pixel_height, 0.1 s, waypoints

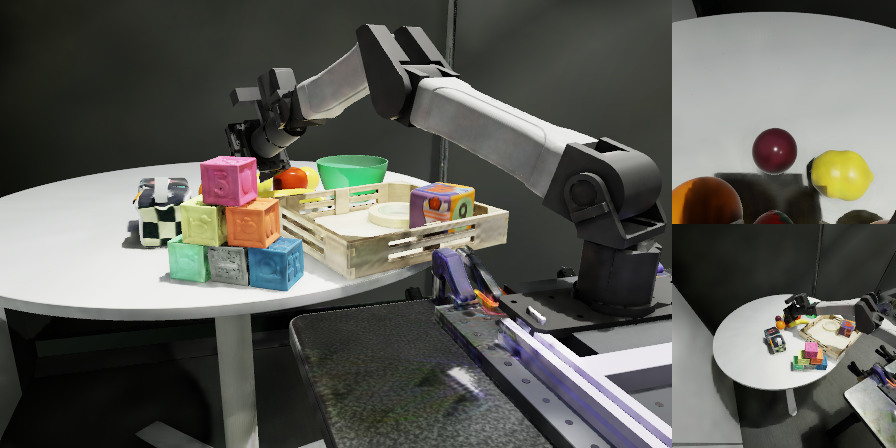R -171 224 1020, -58 47 67, 76 -1 65, 57. Camera 278, 0 29 96, 100 0 0

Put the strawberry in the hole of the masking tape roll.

R250192032497501499501
